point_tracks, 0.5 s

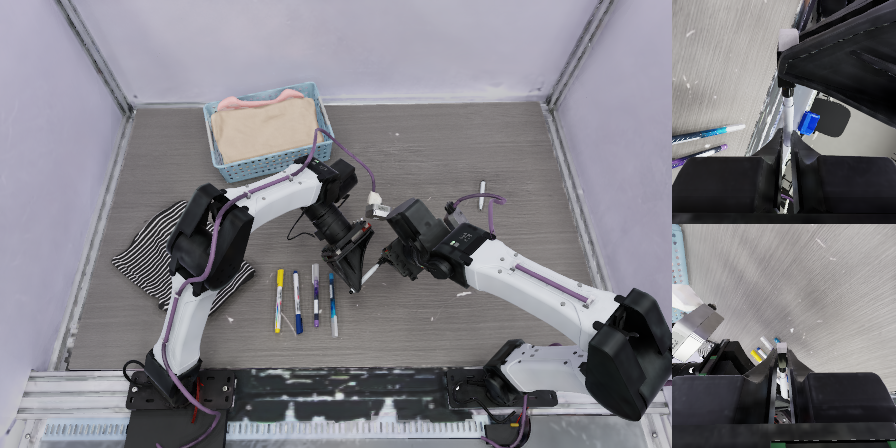R 108 60 912, -12 -6 99, 62 78 12, 12. L 40 114 891, 62 77 13, 35 -12 -93, 8. Camera 949, -2 -49 -87
0: (407.5, 263.3, 0.793)
1: (385.9, 248.4, 0.910)
2: (395.7, 260.8, 0.914)
10: (318.0, 235.2, 0.875)
11: (359.9, 283.2, 0.878)
12: (354.2, 283.2, 0.904)

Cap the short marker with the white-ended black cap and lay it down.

0: (406.5, 264.8, 0.793)
1: (386.5, 252.3, 0.911)
2: (392.7, 260.0, 0.913)
10: (317.9, 235.2, 0.875)
11: (359.0, 283.2, 0.881)
12: (355.0, 283.2, 0.900)
